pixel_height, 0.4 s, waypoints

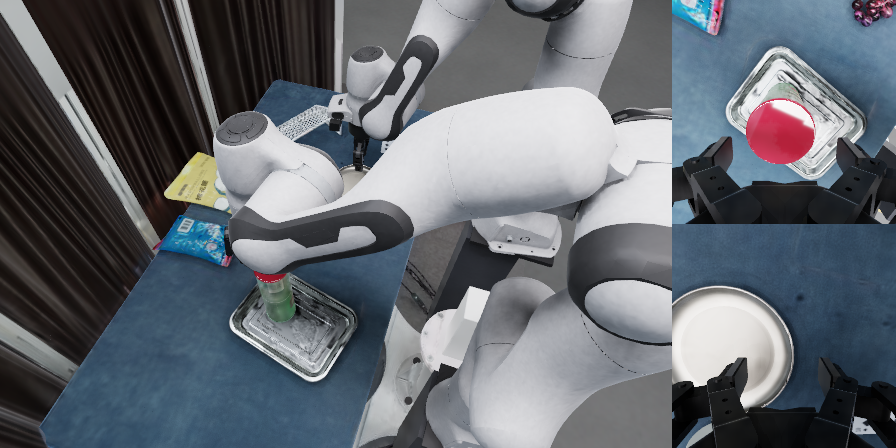R 70 913 852, 1 100 0, 20 0 98, 58. L -121 728 426, 0 100 0, 99 0 11, 85. Camera 965, 0 82 57, 100 0 0

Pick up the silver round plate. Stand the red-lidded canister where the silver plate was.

R361166018500500500501 L272270181500500500500
